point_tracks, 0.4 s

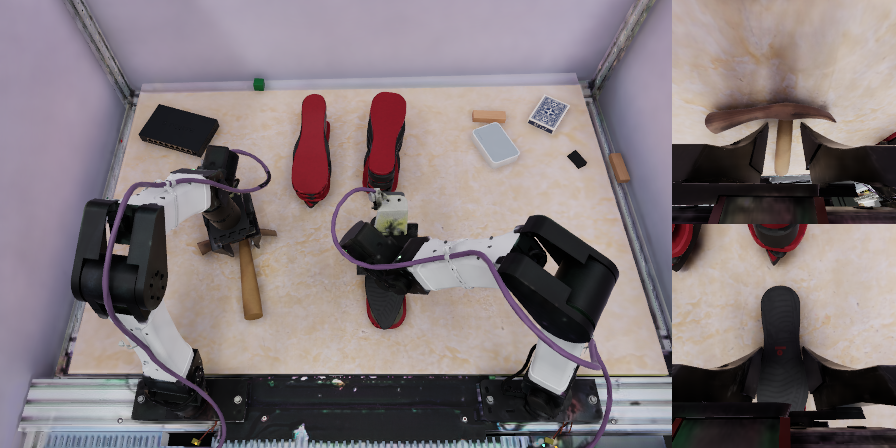R 98 63 1029, 4 -29 96, 100 -1 -4, 64. L -193 44 1057, 9 30 95, 95 -31 0, 51. Camera 956, -3 -49 -87
0: (388.0, 278.4, 0.914)
1: (363.8, 255.5, 1.031)
2: (405.3, 255.2, 1.027)
10: (225.9, 228.1, 0.943)
11: (259.4, 240.0, 1.057)
12: (226.8, 250.4, 1.057)

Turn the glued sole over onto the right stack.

0: (393.0, 262.1, 0.840)
1: (372.9, 235.5, 0.953)
2: (399.7, 233.2, 0.951)
10: (225.6, 226.7, 0.938)
11: (259.1, 239.1, 1.052)
12: (226.3, 249.5, 1.052)
